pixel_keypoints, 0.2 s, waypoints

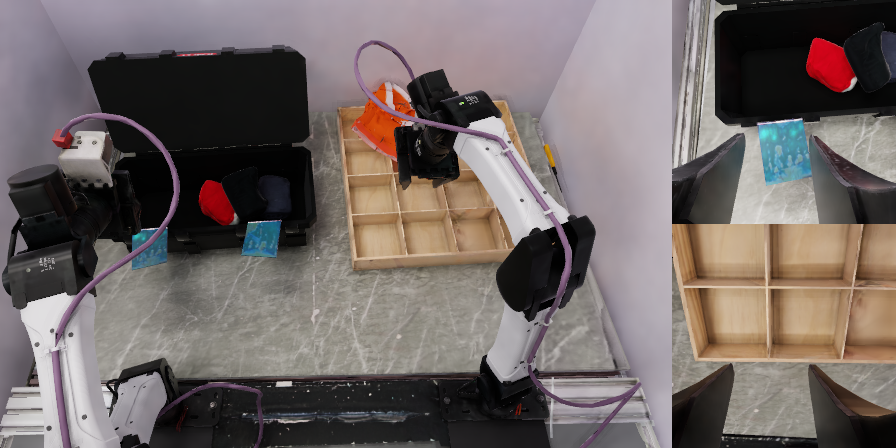R 162 -84 930, -7 15 99, 99 -7 9, 57. L -353 -32 779, -3 -49 87, 100 0 4, 50. Camera 949, 2 -52 -85

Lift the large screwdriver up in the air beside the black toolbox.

R648444477609470481645476476 L254529500309471500263471500
